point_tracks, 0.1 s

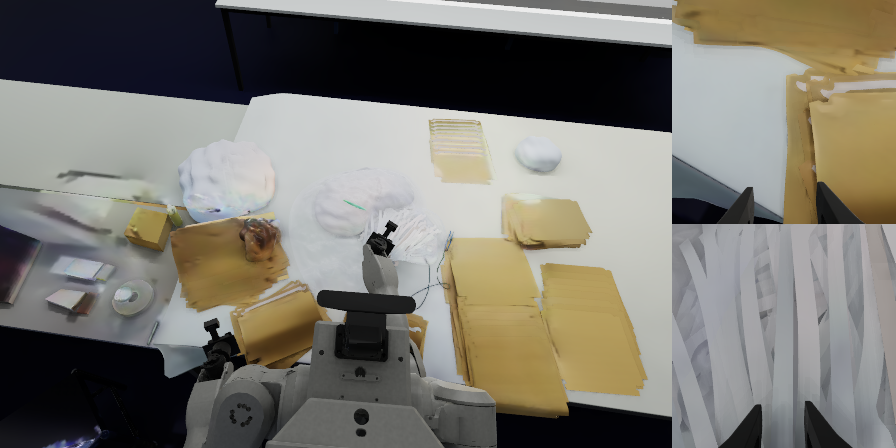R 199 74 1592, 29 -11 95, 82 54 -19, 22. L -381 388 1305, -18 -15 97, 94 -33 12, 32. Camera 1433, 2 -57 -82
0: (378.3, 246.5, 1.478)
1: (379.3, 238.9, 1.596)
2: (387.9, 244.5, 1.588)
10: (220.6, 354.5, 1.188)
11: (232.0, 334.7, 1.308)
12: (217.2, 340.3, 1.302)

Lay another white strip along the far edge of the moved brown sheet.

0: (376.9, 246.6, 1.478)
1: (378.6, 239.6, 1.596)
2: (385.8, 244.2, 1.589)
10: (220.1, 353.9, 1.187)
11: (231.4, 334.3, 1.307)
12: (216.5, 339.9, 1.300)
